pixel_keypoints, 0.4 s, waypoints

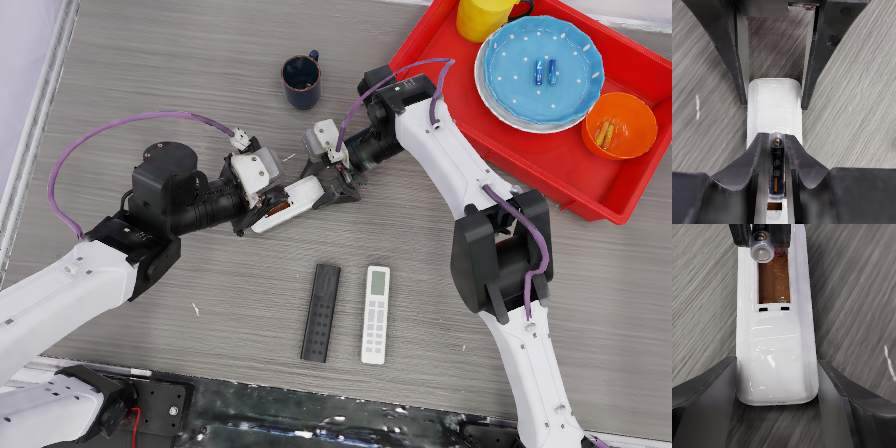R -39 -57 767, -85 46 26, -41 -89 20, 49. L -84 -46 696, 79 -29 54, 45 87 -19, 9. Camera 756, 0 -22 -98

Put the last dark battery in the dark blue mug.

R543392493485466488472422485 L355379423433357451424342450
